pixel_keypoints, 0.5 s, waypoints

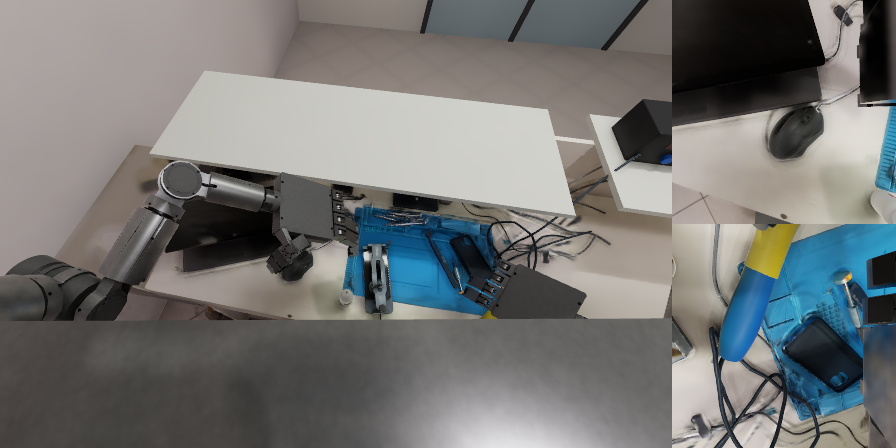R 405 209 684, 32 26 91, 23 91 -34, 77, tips -105 -34 153, -146 -114 150, -125 -136 152, -51 -80 43, -35 -101 41. L -91 59 650, -49 46 74, 59 -45 67, 164, tips -105 7 160, -199 181 113, -177 206 114, -47 84 40, -29 104 39. Base. Camera 799, -1 -47 -88

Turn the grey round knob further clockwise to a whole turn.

R685634488663601487682655493t500501500r500500499l500500500 L485503498485511495434567503t500500500i500500500m500500499r500500499l500500500 B500500500
